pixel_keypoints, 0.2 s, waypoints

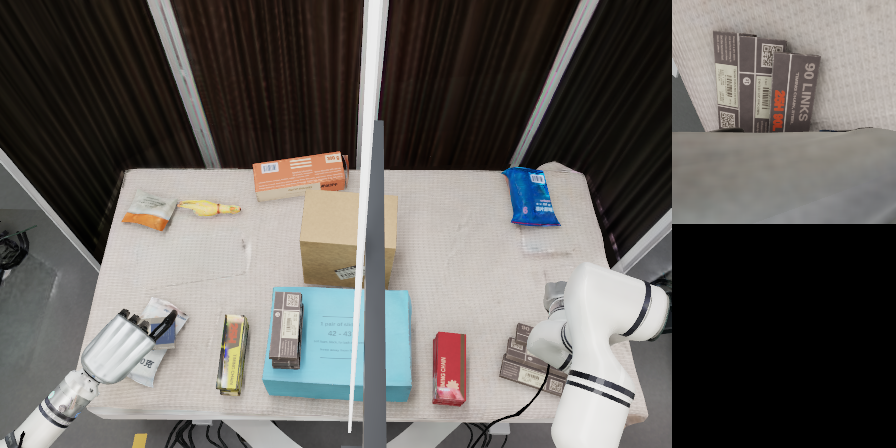R 445 205 1157, -7 69 72, 24 -69 68, 67, tips -21 80 131, -34 135 145, -31 76 88, -43 78 70, -59 76 60. L -324 190 1037, 36 -11 93, 67 -66 -34, 88, tips 2 72 139, 15 145 149, 19 75 87, 34 77 76, 49 78 63. Camera 1200, -1 -49 -87

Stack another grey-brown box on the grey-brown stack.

R740602508718682506718627509t500500500i500500500m500500500 L274688500340629499304684501t500500500i500500500m500500500
